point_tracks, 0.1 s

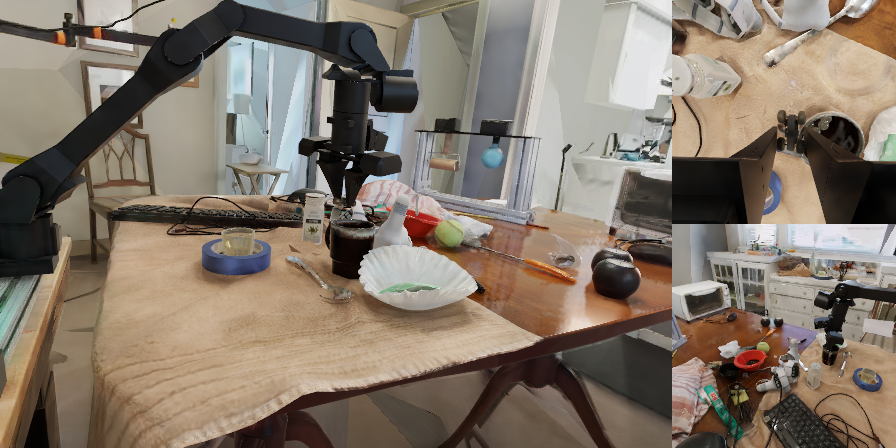R 13 -47 700, -7 93 37, 72 30 -62, 22. Camera 241, 8 -97 -23
0: (348.9, 126.6, 0.656)
1: (334.8, 193.8, 0.713)
2: (352.5, 200.1, 0.687)

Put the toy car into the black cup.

0: (353.0, 122.9, 0.632)
1: (345.3, 194.8, 0.685)
2: (355.5, 199.9, 0.654)
